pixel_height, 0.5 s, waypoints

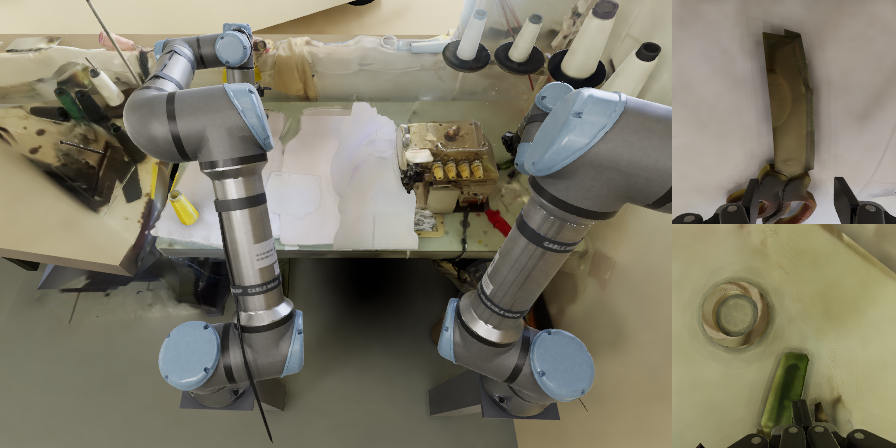R 503 900 702, 14 97 22, 67 7 -74, 1. L -284 893 759, -4 82 -57, 100 0 -7, 55. Camera 939, -2 88 48, 100 2 0

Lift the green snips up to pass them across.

R515159037499503499540 L246146045500500500499
